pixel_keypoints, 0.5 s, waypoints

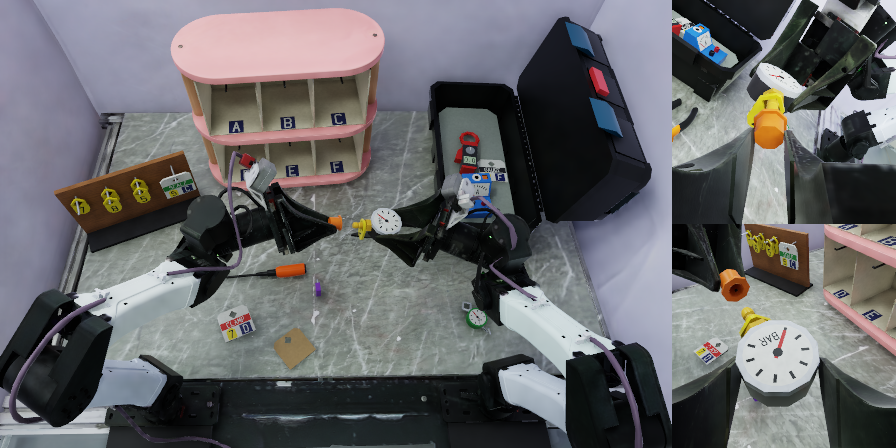R 90 1 848, -92 -39 11, 37 -72 58, 54. L -14 -3 824, 95 -31 9, 24 46 -86, 19. Camera 961, 2 -52 -85

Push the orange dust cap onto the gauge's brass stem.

R616541500549511514554490486 L433528504502503519499495499
